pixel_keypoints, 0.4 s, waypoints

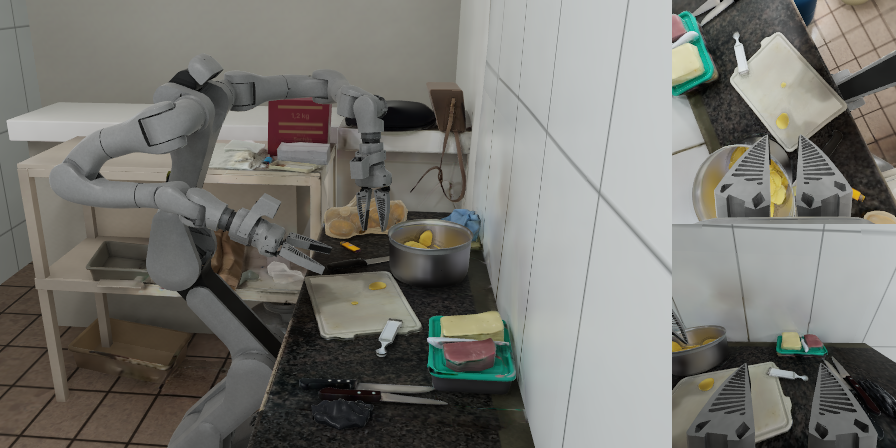R -30 86 1632, 92 38 0, -13 31 -94, 119. L 109 5 1915, 5 98 19, -86 -6 51, 51. Camera 847, 0 -94 -34

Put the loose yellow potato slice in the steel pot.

L540444486529503495553509489
